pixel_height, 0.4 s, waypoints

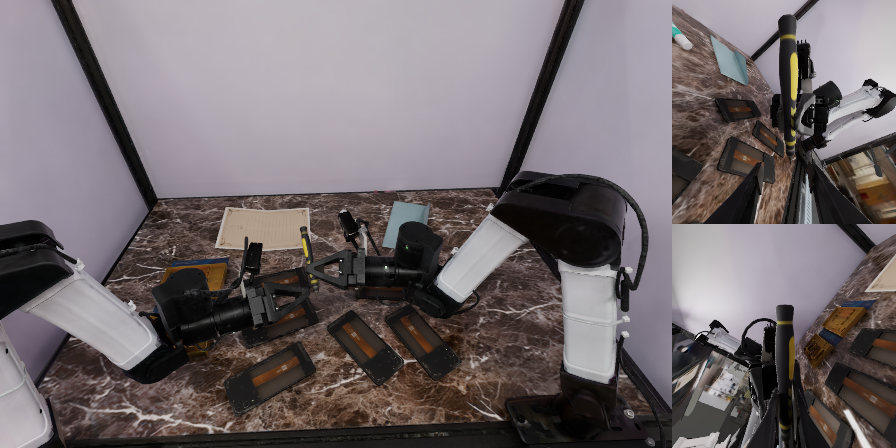R -47 448 423, -100 -5 2, -3 83 56, 11. L -71 473 382, 92 7 39, 27 -82 -51, 43. Camera 622, -1 63 78, 100 1 0

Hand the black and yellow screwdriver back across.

R314269174500501500489 L299294154502500499499
